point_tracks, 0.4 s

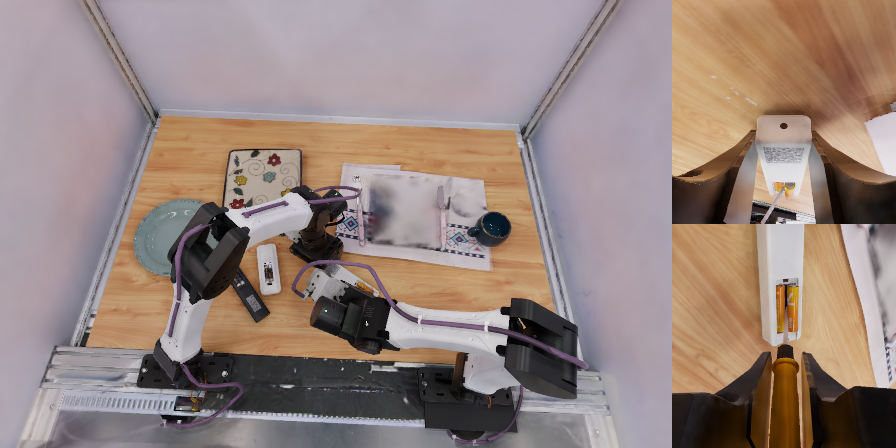R 63 170 887, -8 -22 97, 50 -85 -15, 18. L -15 108 986, 6 54 84, 58 -70 41, 35. Camera 937, 1 -47 -88
0: (373.0, 324.2, 0.770)
1: (359.8, 306.1, 0.890)
2: (368.3, 292.4, 0.884)
10: (326.1, 243.0, 0.886)
11: (336.6, 259.1, 0.997)
12: (323.6, 275.4, 0.975)

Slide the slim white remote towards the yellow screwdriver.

0: (387.0, 305.8, 0.742)
1: (365.9, 296.9, 0.858)
2: (370.8, 289.1, 0.860)
10: (326.6, 242.4, 0.886)
11: (335.9, 259.6, 0.996)
12: (325.8, 272.6, 0.979)
